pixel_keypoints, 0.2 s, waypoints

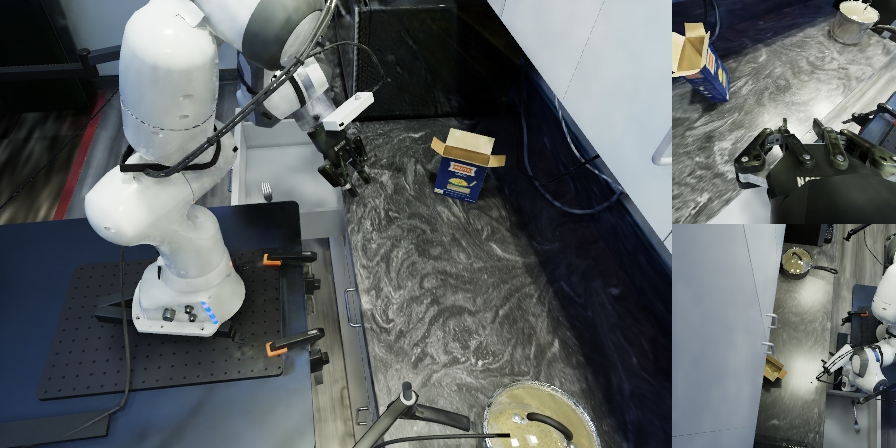R 54 -84 1066, 53 79 30, -55 59 -59, 50. Camera 869, 0 -66 -75

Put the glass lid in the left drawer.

R495380494532435493517461491
